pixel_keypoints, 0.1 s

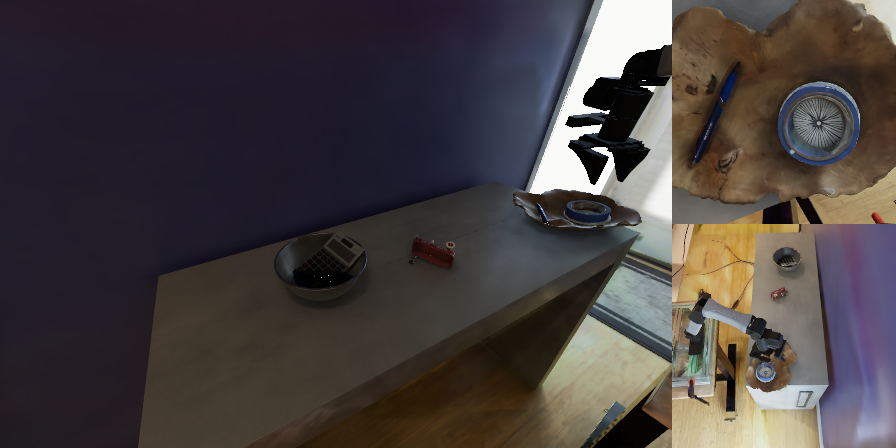R 687 -114 682, 8 80 60, 99 -12 2, 69. Camera 431, -3 -86 -51

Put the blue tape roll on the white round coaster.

R805367491755439496788435503
